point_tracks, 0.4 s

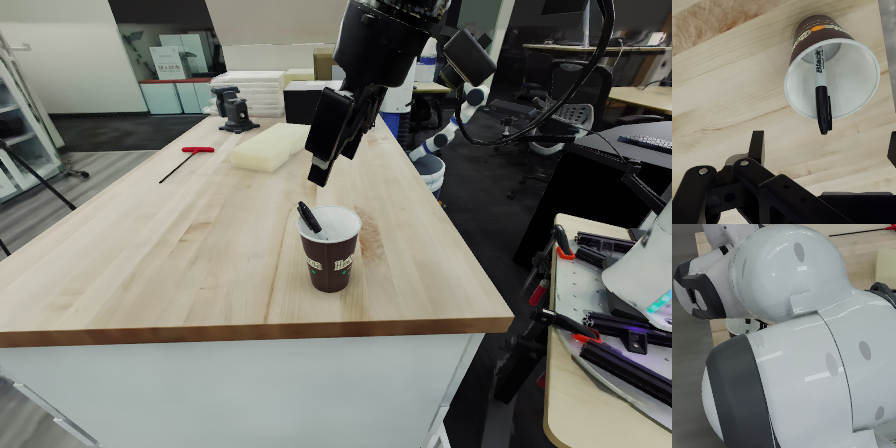R -4 -69 348, -30 71 63, -39 51 -76, 88. Camera 317, -1 -83 -56
0: (369.1, 66.9, 0.272)
1: (348.0, 155.3, 0.389)
2: (313.3, 186.9, 0.307)

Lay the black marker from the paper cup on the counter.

0: (355.8, 79.0, 0.271)
1: (336.3, 162.0, 0.389)
2: (297.8, 195.5, 0.308)
